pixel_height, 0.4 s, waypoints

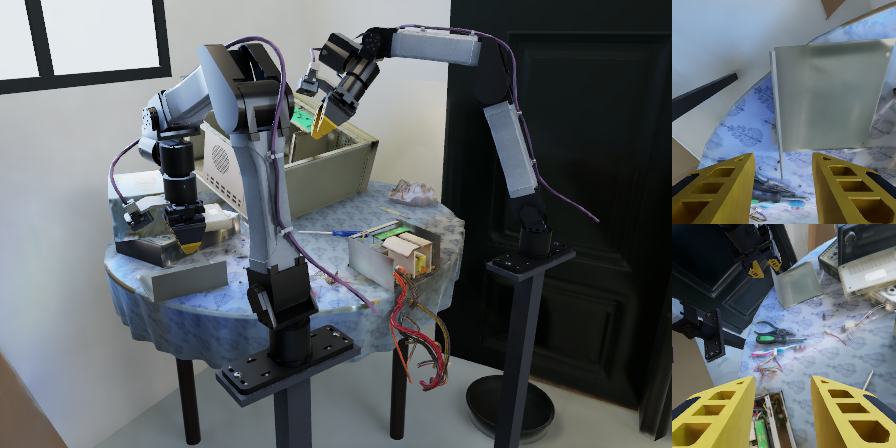R -36 217 1136, -57 67 -47, -31 35 88, 36. L -282 387 932, -2 100 1, -48 -2 88, 37. Camera 490, 0 35 94, 100 0 0

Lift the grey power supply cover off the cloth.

R315122294493500508499 L188247096499494496499
